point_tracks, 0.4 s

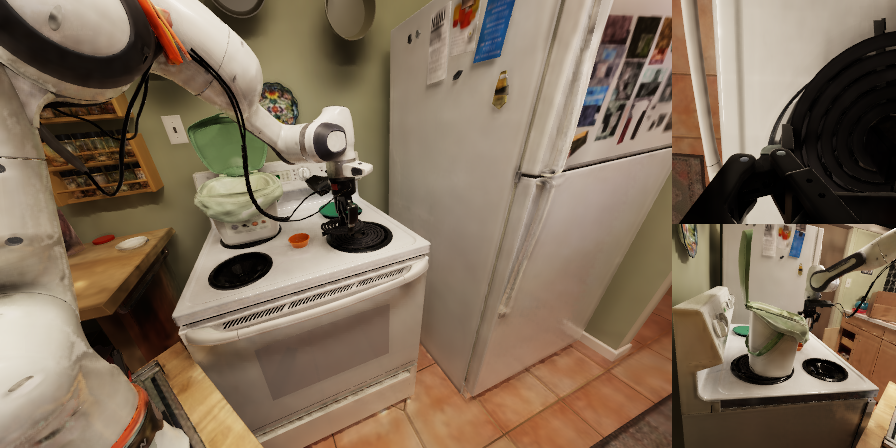R 35 12 708, 10 91 40, -34 -34 88, 57. Camera 394, -9 -90 -42
0: (343.6, 191.8, 0.661)
1: (351.6, 232.2, 0.675)
2: (342.5, 223.8, 0.742)

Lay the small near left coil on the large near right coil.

0: (361.3, 199.6, 0.711)
1: (365.1, 234.6, 0.745)
2: (360.6, 230.3, 0.777)
